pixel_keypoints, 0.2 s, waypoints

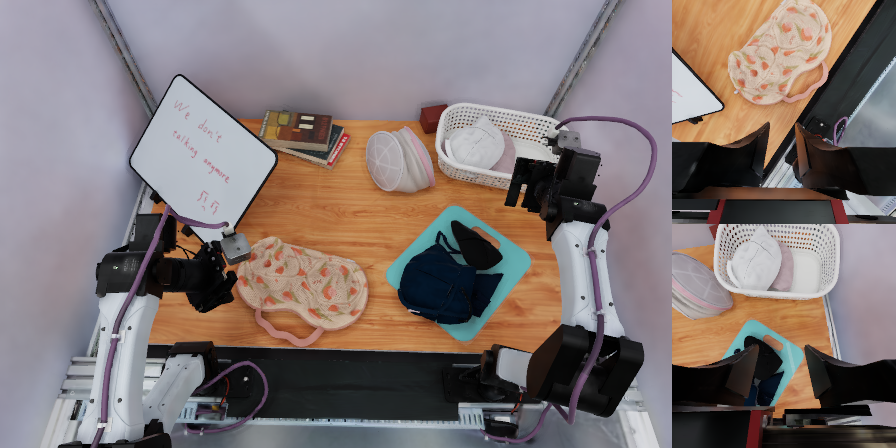R 415 -65 896, 16 -36 92, 98 15 -11, 76. L -213 125 818, 56 13 82, 49 74 -46, 37. Camera 955, -1 -51 -86

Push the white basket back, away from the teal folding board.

R708530446664493456715506455 L338595499398616497385577501
